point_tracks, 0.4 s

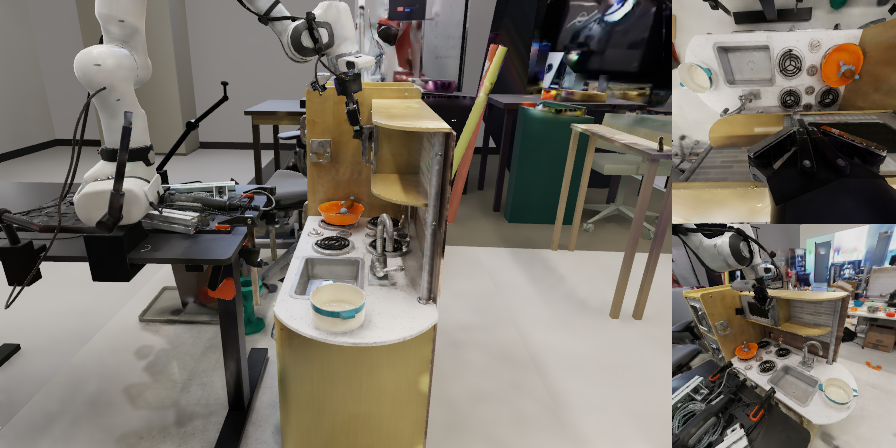R 62 -252 1279, 20 92 32, 8 -35 93, 0. Camera 564, 0 -94 -35
0: (349.6, 91.0, 1.240)
1: (357.7, 135.1, 1.270)
2: (358.0, 133.9, 1.289)

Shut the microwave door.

0: (350.0, 92.4, 1.243)
1: (357.9, 136.3, 1.273)
2: (358.2, 135.1, 1.292)
